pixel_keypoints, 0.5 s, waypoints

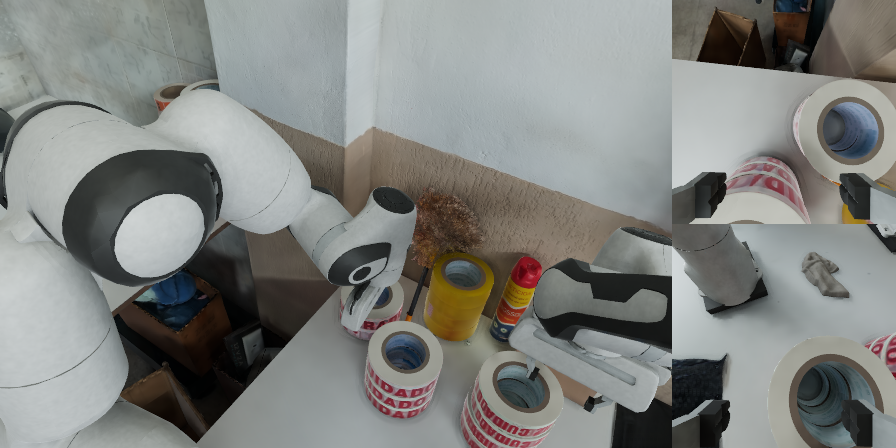R 361 263 694, -17 87 45, -80 -39 45, 77. L 67 160 877, -8 70 71, 49 -59 64, 78. Camera 873, 0 -75 -66

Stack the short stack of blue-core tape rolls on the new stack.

R757659500758771498693719501 L527547583534584568509626577
